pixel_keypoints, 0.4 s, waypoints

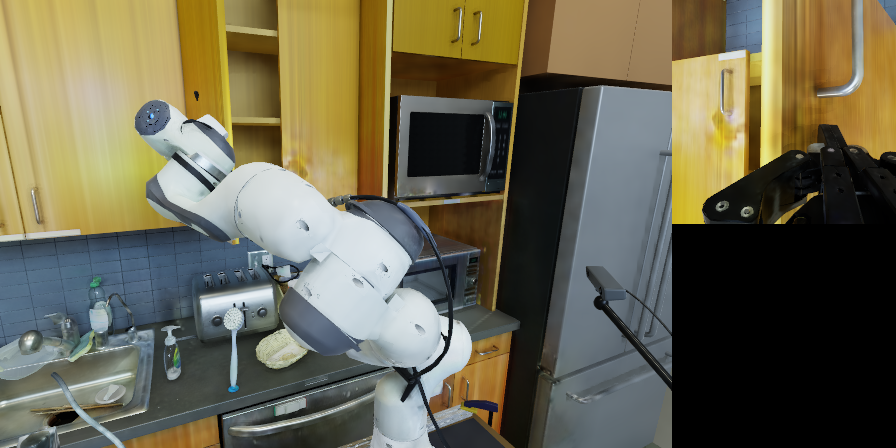R -313 -127 970, 2 17 99, -100 -2 2, 2. Camera 899, 0 -97 -23

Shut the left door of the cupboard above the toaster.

R401406561413427555408427553
